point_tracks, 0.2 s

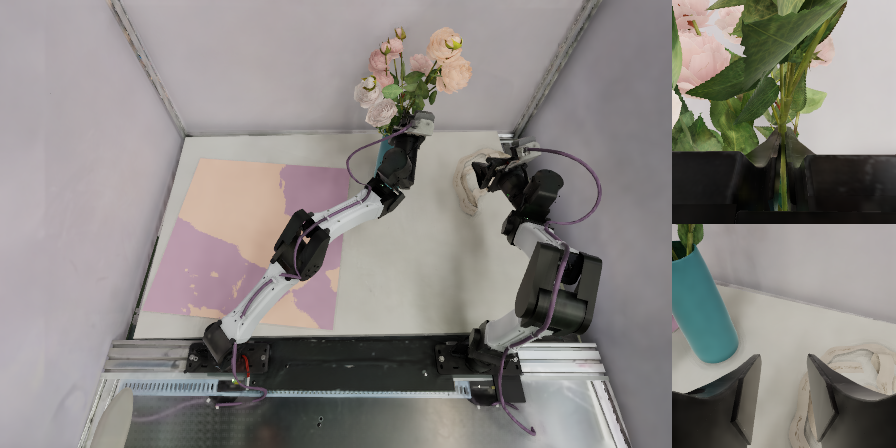R 380 -159 950, -35 -80 49, 94 -31 17, 40. L 179 -281 940, 13 -98 16, 99 14 5, 4. Camera 962, -2 -51 -86
0: (510.6, 197.8, 0.891)
1: (473.3, 165.6, 0.945)
2: (493.5, 159.1, 0.955)
10: (401.2, 158.7, 0.921)
11: (410.8, 114.7, 0.941)
12: (401.8, 113.2, 0.940)

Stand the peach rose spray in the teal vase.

10: (399.6, 165.6, 0.951)
11: (407.1, 124.1, 0.979)
12: (399.8, 122.9, 0.978)
